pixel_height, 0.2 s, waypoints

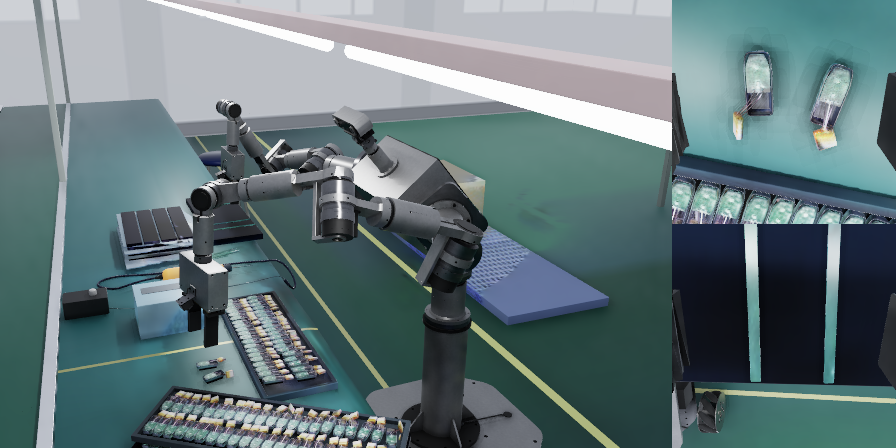R -357 696 2177, -7 100 -4, -39 0 92, 69. L -284 706 1260, -6 100 -5, -59 0 81, 69. Base. Camera 820, 0 34 94, 100 0 0

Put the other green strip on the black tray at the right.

R231194134499499499503 L203328122501500501503 B500500500
